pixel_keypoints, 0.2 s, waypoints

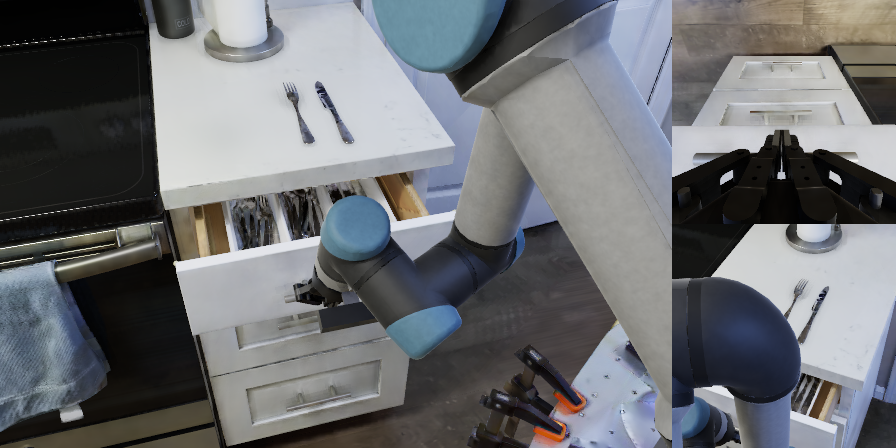R -7 117 953, -10 40 91, -97 16 -18, 1. Camera 584, 0 -75 -66

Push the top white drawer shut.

R500554522497593519487596520
